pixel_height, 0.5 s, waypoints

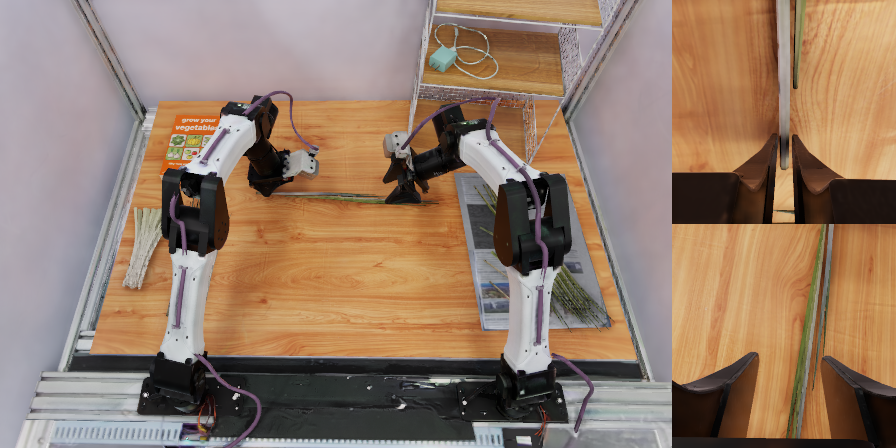R 101 870 595, -86 51 -5, -9 -6 99, 46. L -178 935 639, 25 97 -3, -3 -2 -100, 6. Camera 960, -2 86 50, 100 2 0

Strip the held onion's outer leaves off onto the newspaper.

R389189091500500500501 L259182135501486500497
